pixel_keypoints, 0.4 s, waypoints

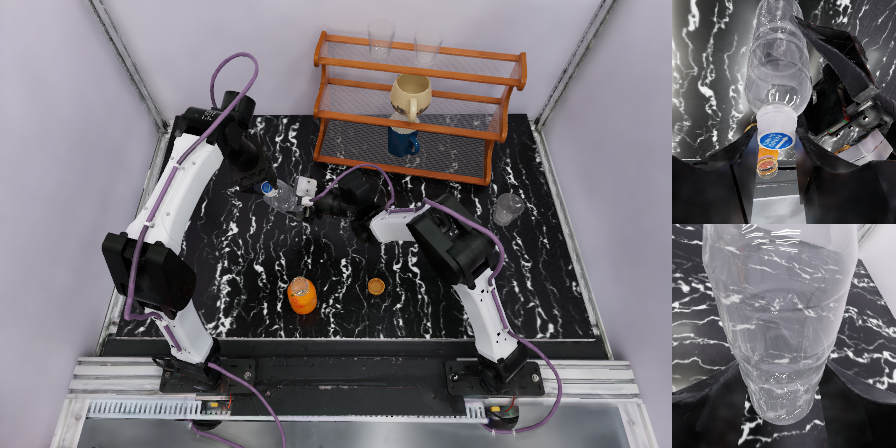R -115 -58 1022, -96 -14 23, 17 -98 11, 54. L -149 -83 897, 18 15 97, 92 -37 -11, 29. Camera 967, -2 -50 -86

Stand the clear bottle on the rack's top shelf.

R500473500452480500455450498 L411419498442442497424441500
